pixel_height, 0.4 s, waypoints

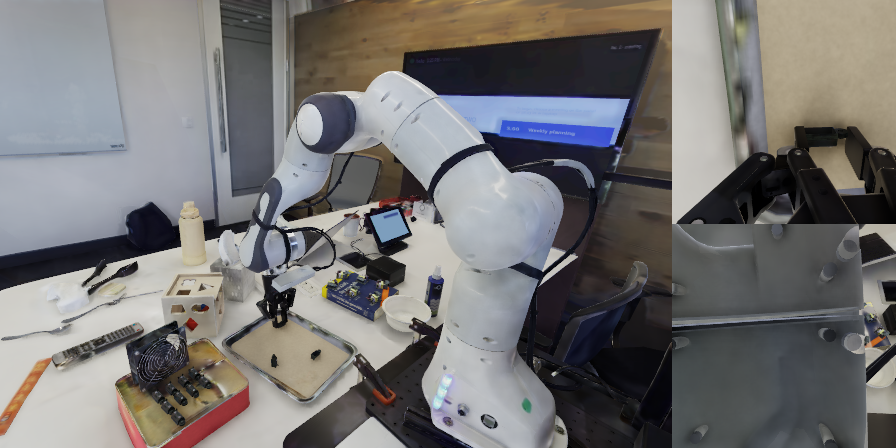R -137 640 842, 13 98 -12, -66 0 -75, 33. Camera 664, 2 35 94, 100 -6 0

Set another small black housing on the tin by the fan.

R283321037515465525467
